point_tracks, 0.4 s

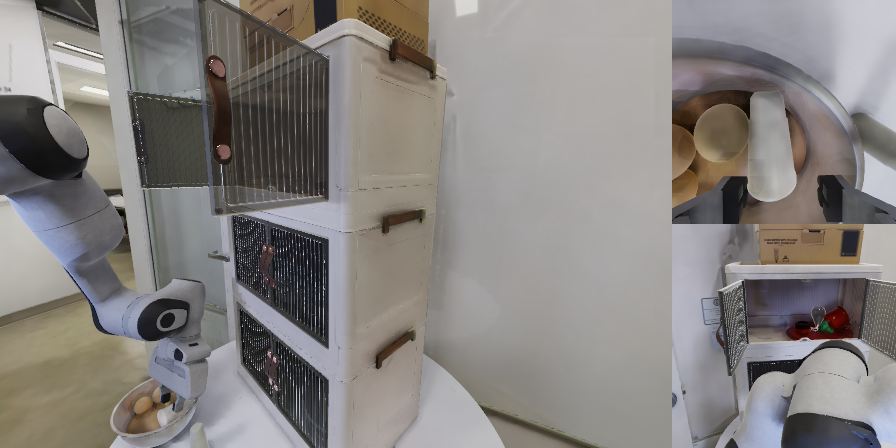R -393 424 638, -7 99 -14, 84 -2 -54, 46. Camera 629, 1 -98 -20
0: (179.3, 348.5, 0.655)
1: (164.7, 396.8, 0.656)
2: (178.7, 406.2, 0.620)

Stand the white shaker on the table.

0: (179.9, 355.5, 0.658)
1: (162.4, 402.1, 0.661)
2: (177.2, 413.6, 0.625)
